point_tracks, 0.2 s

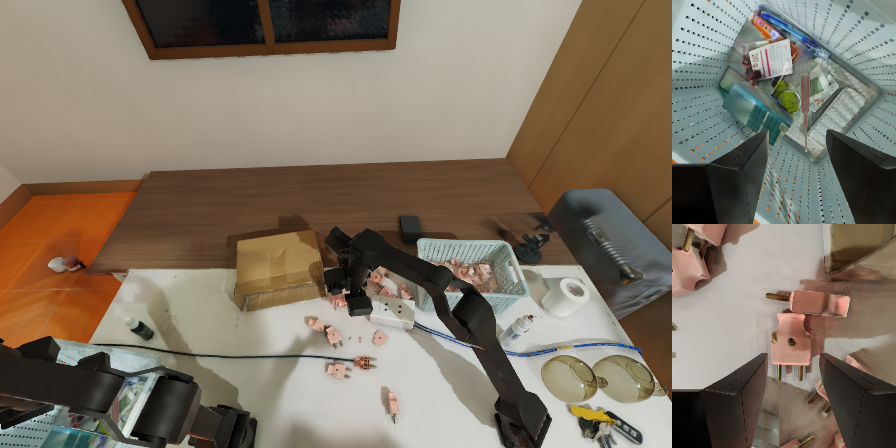R 39 207 841, -14 67 73, -18 -74 65, 35. L -507 330 539, -17 64 75, 88 -25 41, 40. Camera 817, -3 -66 -75
0: (357.5, 272.2, 0.754)
1: (351.5, 303.6, 0.823)
2: (347.6, 286.5, 0.859)
10: (23.4, 387.3, 0.449)
11: (84.7, 392.8, 0.551)
12: (44.1, 409.1, 0.527)

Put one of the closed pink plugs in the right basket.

0: (358.9, 272.8, 0.756)
1: (353.3, 305.8, 0.822)
2: (348.5, 285.6, 0.864)
10: (23.4, 387.3, 0.449)
11: (84.5, 392.9, 0.551)
12: (44.1, 409.1, 0.527)
